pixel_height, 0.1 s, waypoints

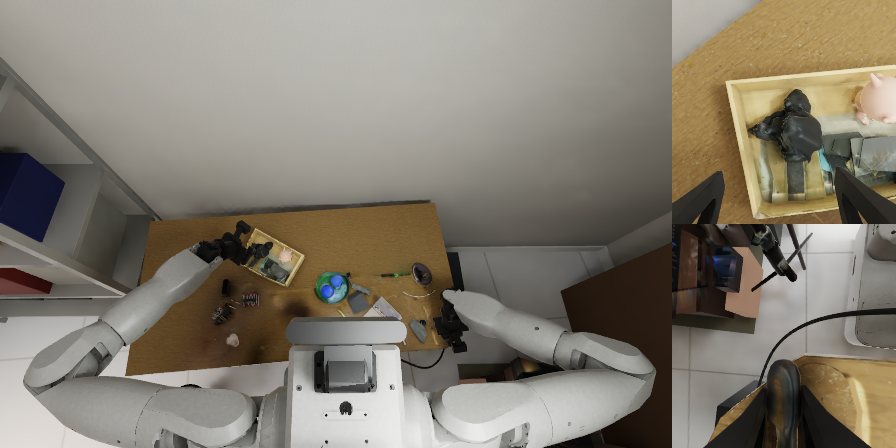R 418 1294 167, 19 88 -43, -98 15 -13, 21. L -313 1180 470, 32 83 45, 81 0 -58, 69. Camera 1315, 1 90 43, 100 -1 0

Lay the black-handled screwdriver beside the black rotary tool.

R450339021500500500492 L246246134500500500501
